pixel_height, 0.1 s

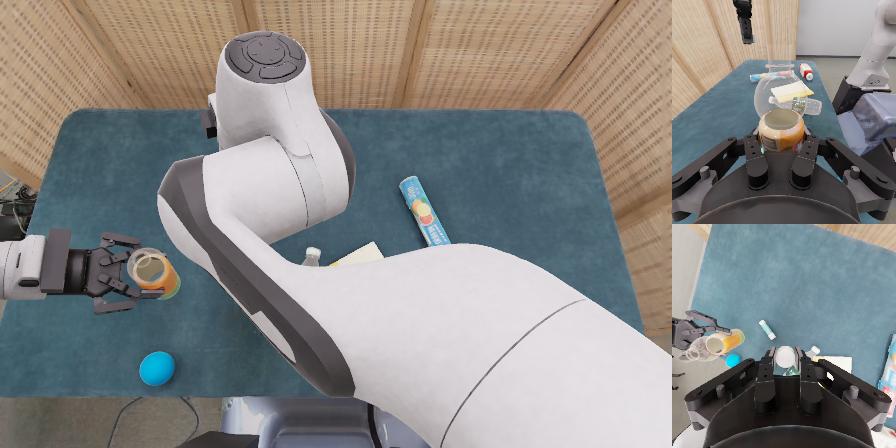R -136 576 259, -23 97 2, 88 20 44, 29. L -319 677 162, 85 52 9, 10 2 -99, 56. Camera 857, 0 93 36, 100 0 0

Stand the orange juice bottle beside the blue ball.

R253207241500515494472 L140287166499502492460
